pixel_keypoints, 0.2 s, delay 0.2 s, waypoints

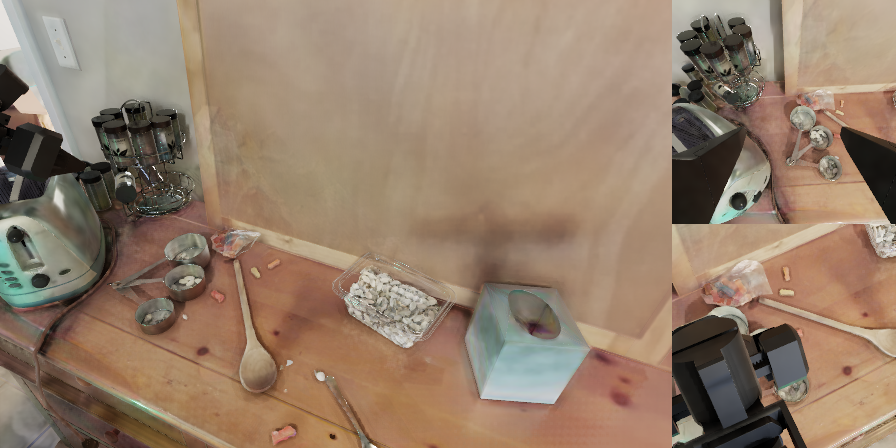R -400 -94 536, 29 15 95, 90 30 -32, 86. Camera 534, 5 -82 -57

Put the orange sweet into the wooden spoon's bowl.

R163378540225427521275434546
